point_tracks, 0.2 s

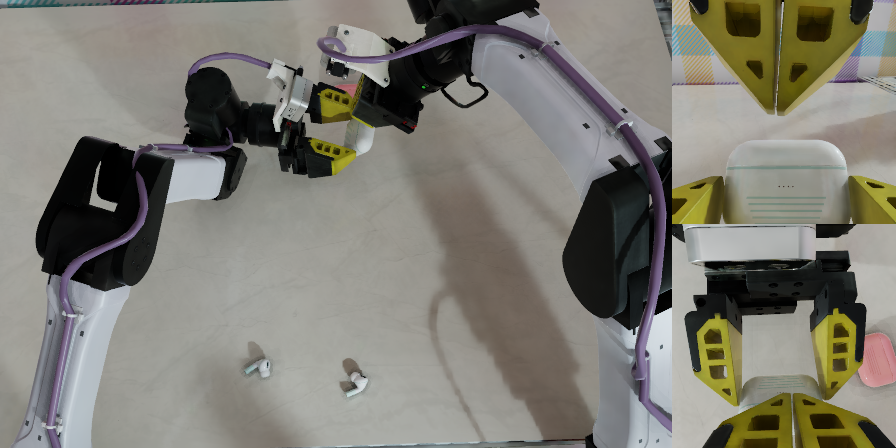R 29 -143 785, -57 23 79, 18 -90 39, 0. L 20 -119 831, 99 11 -10, -15 88 -44, 59. Camera 795, -1 -42 -91
0: (424.7, 67.7, 0.690)
1: (358.1, 115.7, 0.781)
2: (360.8, 102.3, 0.789)
10: (262.0, 124.8, 0.843)
11: (346.8, 159.2, 0.813)
12: (355.0, 109.6, 0.848)

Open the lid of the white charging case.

0: (424.6, 74.6, 0.696)
1: (357.7, 124.7, 0.784)
2: (360.1, 111.7, 0.793)
10: (264.5, 122.0, 0.841)
11: (349.2, 154.4, 0.814)
12: (357.4, 112.7, 0.842)
